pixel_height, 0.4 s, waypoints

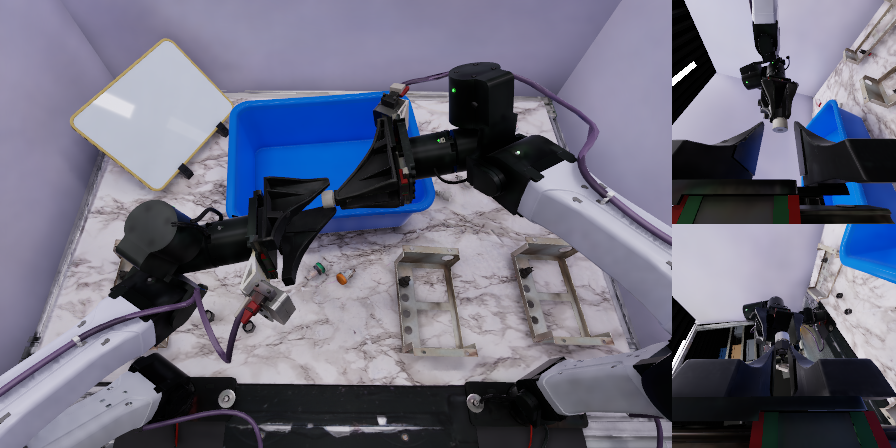R 20 409 262, -98 19 -8, 19 98 5, 20. L -14 412 247, 98 -13 15, 16 97 -20, 50. Camera 715, 1 89 47, 100 -1 0

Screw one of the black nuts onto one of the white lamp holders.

R348193306500500500480 L324204301498502500501
